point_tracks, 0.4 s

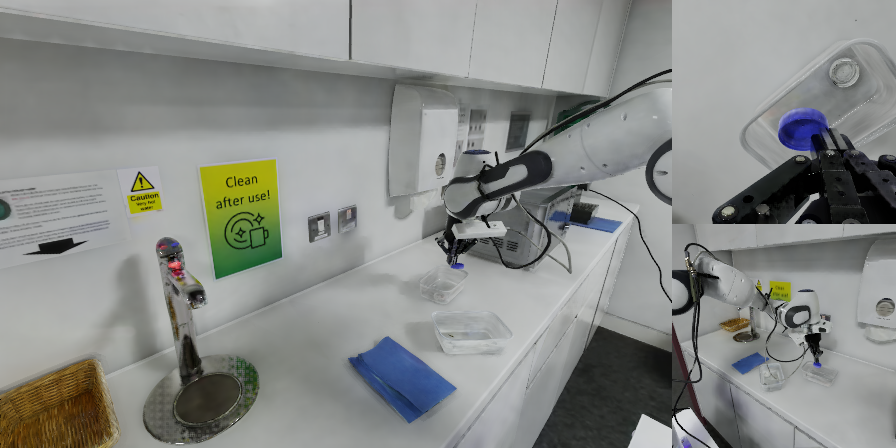R 352 114 984, 0 87 50, -99 5 -10, 3. Camera 539, 0 -95 -32
0: (459.1, 227.3, 0.924)
1: (455.1, 261.1, 0.985)
2: (447.9, 261.6, 0.983)

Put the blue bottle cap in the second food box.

0: (451.4, 236.0, 0.991)
1: (449.1, 268.5, 1.045)
2: (443.1, 269.1, 1.042)
